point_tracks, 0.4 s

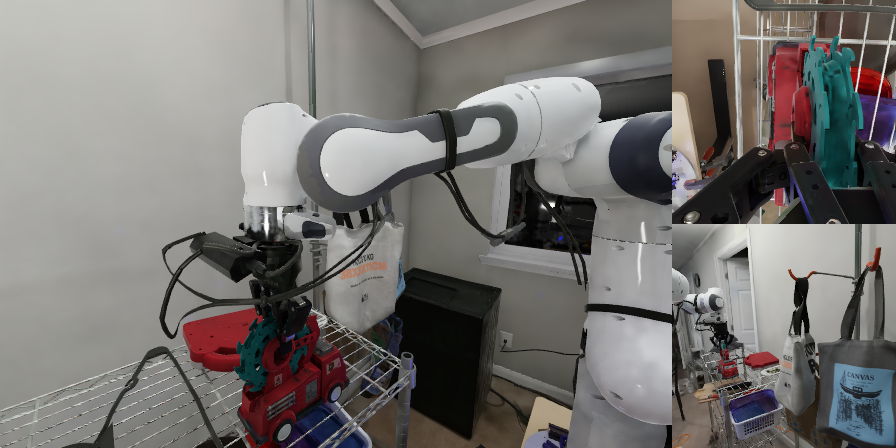R -90 184 423, -1 99 17, -70 -13 71, 29. Camera 385, 0 -99 -17
0: (276.8, 268.2, 0.402)
1: (287.7, 348.7, 0.405)
2: (270.5, 335.0, 0.440)

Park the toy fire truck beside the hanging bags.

0: (278.6, 266.6, 0.403)
1: (283.9, 342.8, 0.416)
2: (276.9, 337.3, 0.430)
